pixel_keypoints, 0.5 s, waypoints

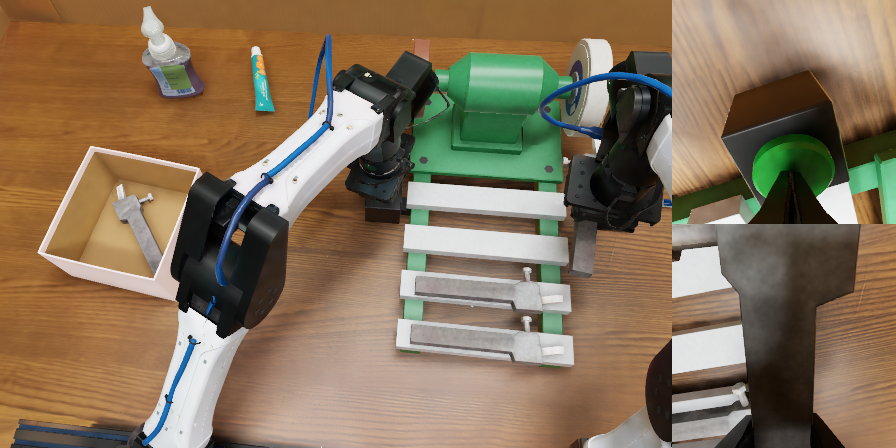R 323 -7 738, 7 39 92, 96 22 -16, 24. L 72 -55 868, 13 34 93, 40 -88 26, 0. Camera 846, -6 -42 -91

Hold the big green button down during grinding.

R761454490722512489736524491 L540378453547427460541444460
